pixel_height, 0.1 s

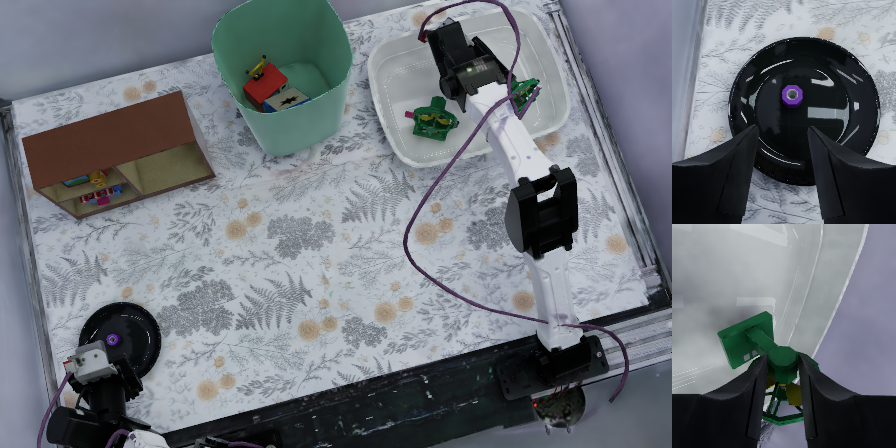R 312 1278 579, 47 72 50, 58 -68 45, 28. L -408 1339 62, -28 50 82, 95 3 31, 45. Camera 1387, 0 97 23, 100 0 0

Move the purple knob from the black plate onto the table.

R506075130505501500472 L116361045501505496499
